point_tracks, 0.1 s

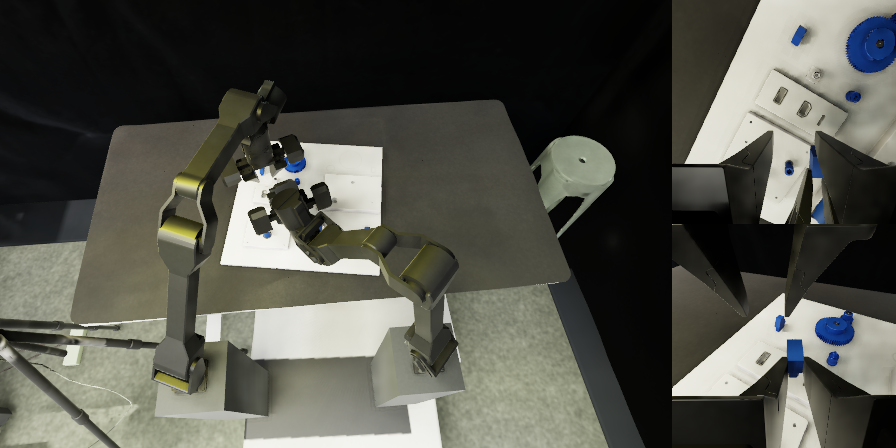R -128 -72 915, -39 -54 75, 90 -38 19, 9. L -169 -113 910, -5 39 92, 90 -37 20, 31. Camera 865, 0 -47 -88
0: (298.1, 220.6, 0.825)
1: (276.7, 196.2, 0.912)
2: (287.9, 191.8, 0.917)
10: (257.8, 147.6, 0.799)
11: (275.0, 172.7, 0.915)
12: (254.8, 180.2, 0.904)

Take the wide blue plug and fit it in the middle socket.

0: (298.1, 220.6, 0.824)
1: (278.5, 195.5, 0.913)
2: (286.2, 192.5, 0.916)
10: (260.2, 148.1, 0.801)
11: (277.5, 173.0, 0.917)
12: (256.9, 180.7, 0.906)
